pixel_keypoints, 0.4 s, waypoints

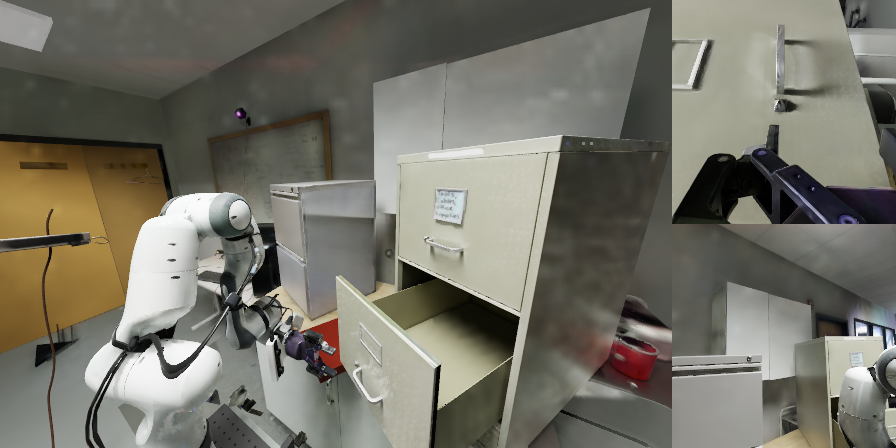R -6 410 636, 86 9 -50, 4 97 24, 76. Camera 730, -5 -97 -23

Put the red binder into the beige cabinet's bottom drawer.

R444670657473665712474695702
